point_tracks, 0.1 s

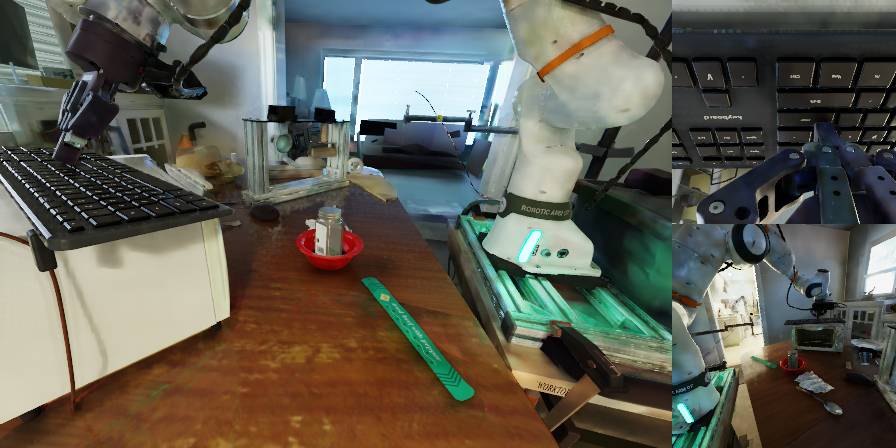R -351 -91 350, -35 93 -5, 80 27 -53, 1. Camera 322, 6 -91 -40
0: (104.0, 71.3, 0.357)
1: (65.3, 153.4, 0.356)
2: (69.6, 155.5, 0.345)

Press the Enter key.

0: (101.4, 62.7, 0.361)
1: (65.7, 144.7, 0.362)
2: (70.0, 146.7, 0.352)
